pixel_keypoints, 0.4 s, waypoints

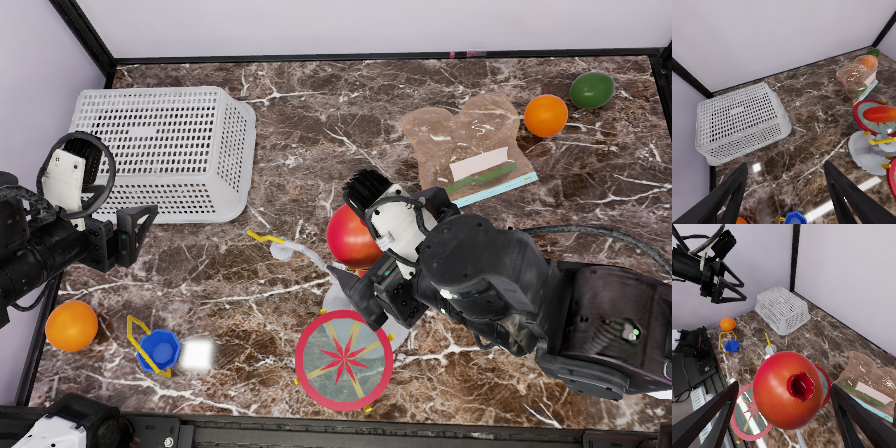R 34 16 536, -60 -31 74, 67 -70 25, 94. L -265 -26 648, 35 -44 83, 92 33 -22, 77. Camera 850, -7 -41 -91

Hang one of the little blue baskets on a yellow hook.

R651635433512622446591494450 L212540501324489499257450501
